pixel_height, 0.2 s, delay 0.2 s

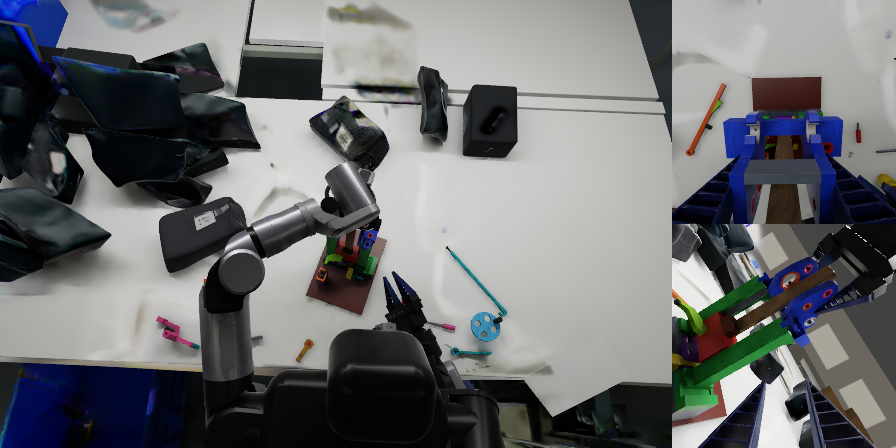R 164 1098 291, -45 -10 89, 47 -87 14, 38. L 67 1017 420, 9 96 25, 94 0 -34, 70. Camera 1298, 2 93 38, 100 -2 0

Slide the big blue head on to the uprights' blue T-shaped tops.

R389277200500500500501 L354223281501500499459
